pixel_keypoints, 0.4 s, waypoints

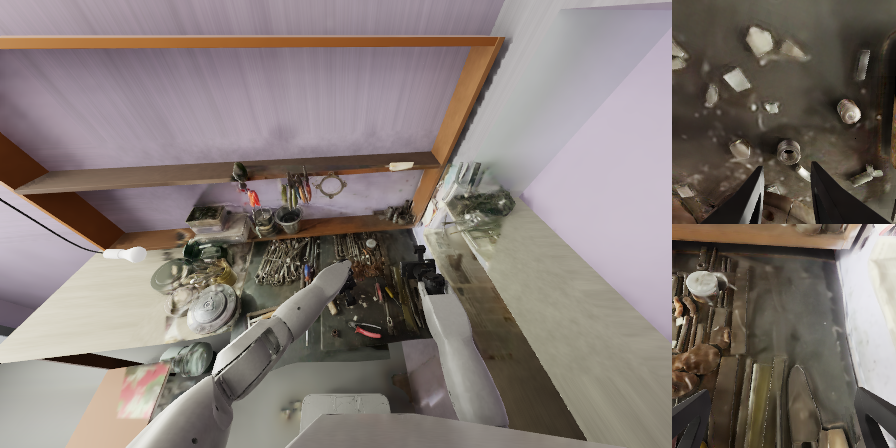R 342 172 834, 7 -16 98, 99 -10 -9, 89. L 35 326 916, 1 68 74, -94 25 -22, 29. Base. Camera 924, 0 -69 -73

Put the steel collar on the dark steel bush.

R587575500564559500589556500 L508584502501603500513597503
